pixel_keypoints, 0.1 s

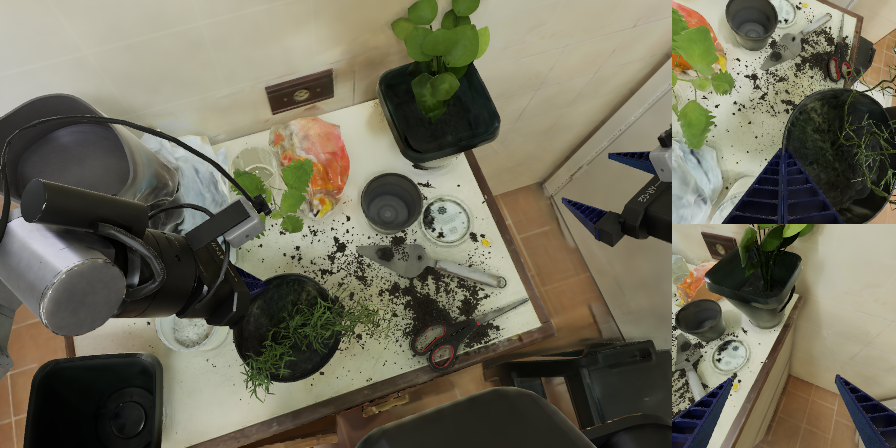R 370 -66 713, -54 -40 74, 75 -64 20, 103. L -99 80 647, 53 13 84, 55 69 -46, 3. Camera 840, 0 -32 -95

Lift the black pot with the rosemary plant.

L354584498428596500422581497
